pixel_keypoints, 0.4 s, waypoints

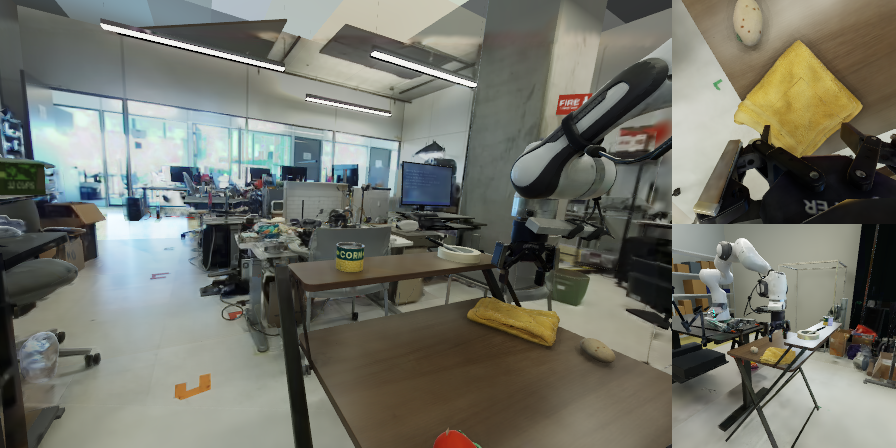R 463 153 680, -6 99 16, -100 -5 -4, 89. Camera 329, 6 -99 -16

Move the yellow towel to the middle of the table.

R682548532697616530653613531
